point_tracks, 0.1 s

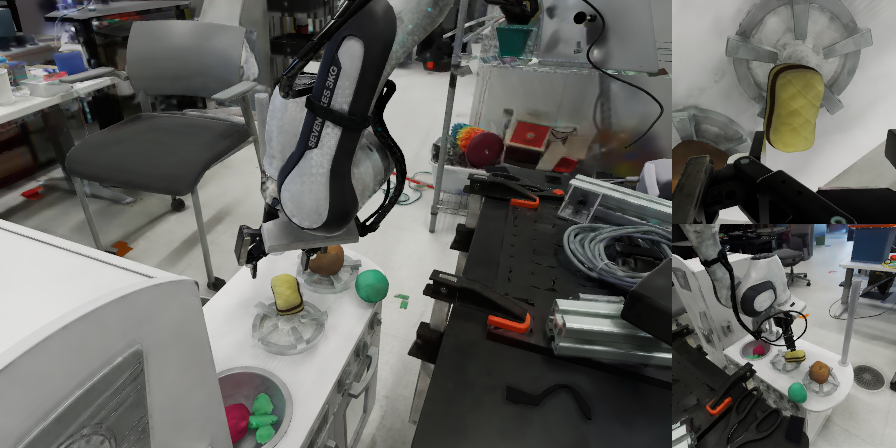R -98 82 778, -18 75 64, -92 11 -38, 87. Camera 598, 0 -84 -54
0: (287.1, 218.8, 0.702)
1: (308.5, 266.7, 0.799)
2: (249.1, 275.8, 0.758)

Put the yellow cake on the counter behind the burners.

0: (297.1, 212.0, 0.700)
1: (320.9, 262.0, 0.793)
2: (260.5, 269.7, 0.759)
